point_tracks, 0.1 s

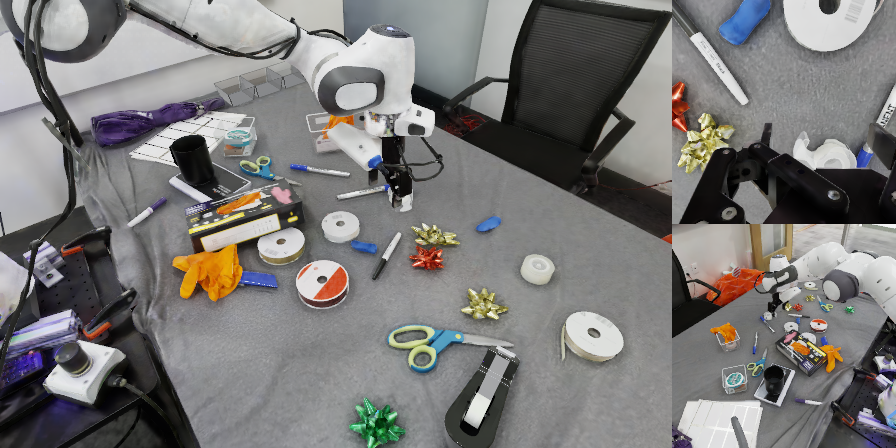R 107 -64 882, 5 73 68, -48 -58 66, 88. Camera 611, -6 -74 -67
0: (386.1, 148.2, 0.801)
1: (398.8, 208.4, 0.847)
2: (371.1, 182.5, 0.918)

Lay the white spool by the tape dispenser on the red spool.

0: (377.5, 150.6, 0.779)
1: (383.8, 214.6, 0.820)
2: (370.3, 184.1, 0.899)
